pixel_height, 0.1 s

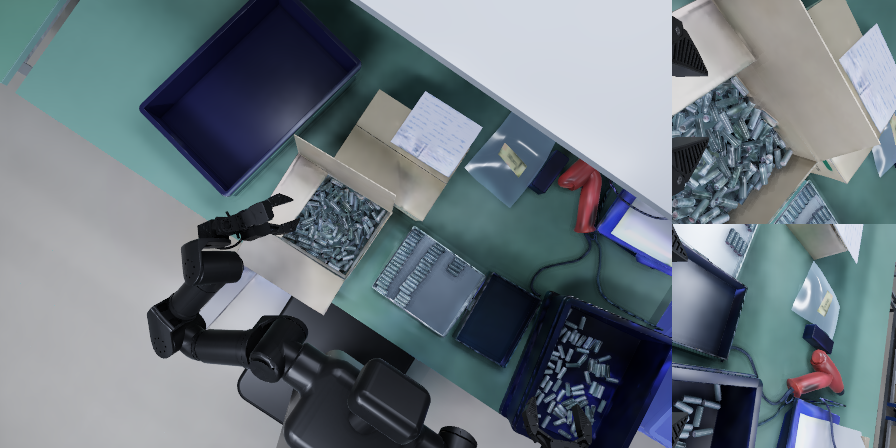R 574 1223 -396, 14 59 79, 98 0 -18, 108. L -121 1247 95, 59 76 27, 34 7 -94, 49. Camera 1513, 0 100 5, 100 0 0

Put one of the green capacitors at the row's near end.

L305214245501527530469
